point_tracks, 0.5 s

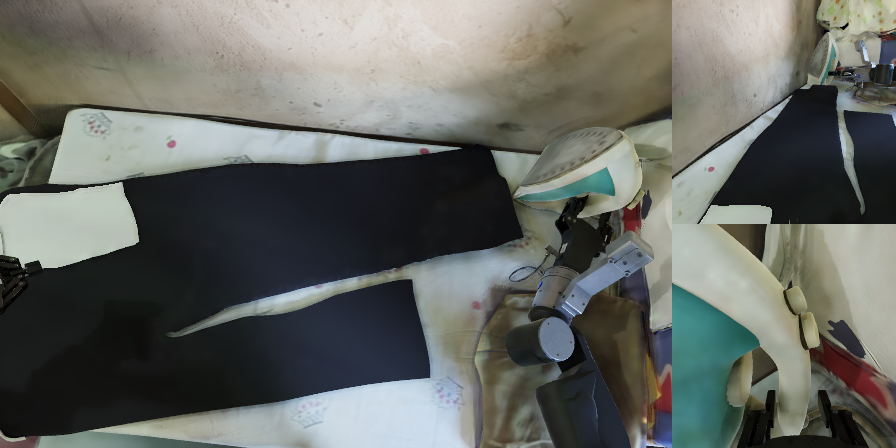R 409 -23 954, 48 -73 49, 78 61 14, 40. L -415 61 828, 84 -30 45, 45 85 -27, 0. Camera 948, 0 -31 -95
0: (571.0, 267.1, 0.896)
1: (579.4, 197.8, 0.950)
2: (606.4, 221.0, 0.958)
10: (-64.2, 298.7, 0.774)
11: (37.4, 274.2, 0.826)
12: (32.9, 261.5, 0.831)

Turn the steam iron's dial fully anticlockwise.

0: (571.7, 262.7, 0.898)
1: (589.1, 201.5, 0.954)
2: (598.1, 209.2, 0.957)
10: (-64.2, 298.7, 0.774)
11: (37.4, 274.1, 0.826)
12: (32.8, 261.4, 0.831)
